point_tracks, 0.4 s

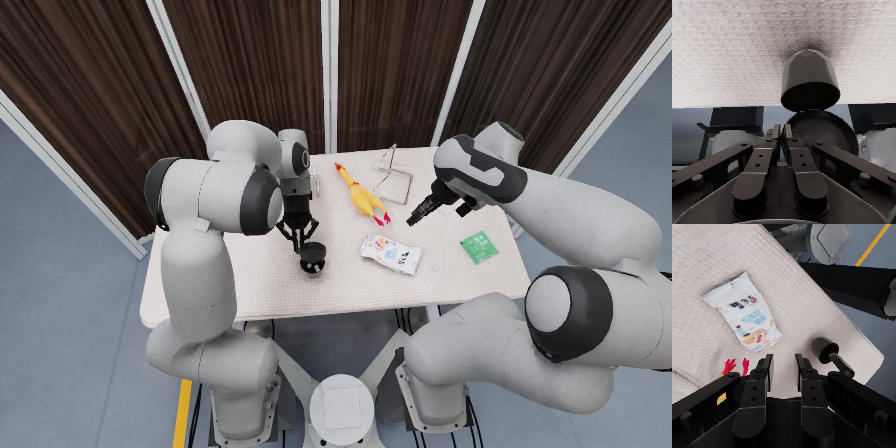R 215 -15 1034, -48 55 68, -64 32 -70, 22. L -108 67 1120, 4 98 18, 100 -5 3, 4. Camera 1113, 0 -53 -85
0: (445.3, 191.2, 0.952)
1: (419.3, 215.9, 1.049)
2: (411.6, 220.7, 1.019)
10: (296.6, 206.3, 1.099)
11: (303.3, 246.7, 1.120)
12: (294.9, 247.1, 1.120)

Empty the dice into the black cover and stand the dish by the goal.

0: (445.2, 191.1, 0.952)
1: (419.3, 215.9, 1.049)
2: (411.7, 220.7, 1.019)
10: (272.2, 206.6, 1.057)
11: (282.9, 240.6, 1.125)
12: (276.3, 240.3, 1.129)
